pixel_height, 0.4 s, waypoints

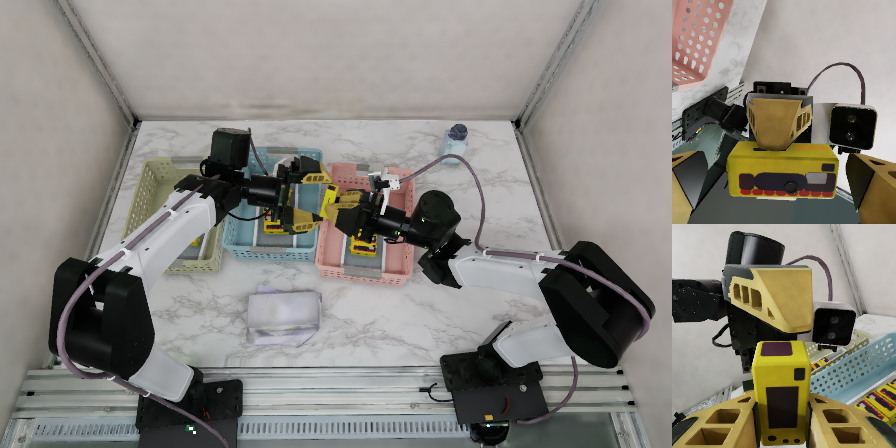R -1 606 399, -96 -7 28, 23 44 87, 25. L -16 605 409, 97 23 0, 21 -88 41, 82. Camera 856, 1 86 51, 100 -1 0

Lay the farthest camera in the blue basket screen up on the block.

R347216239491504490489 L303194251506501511495
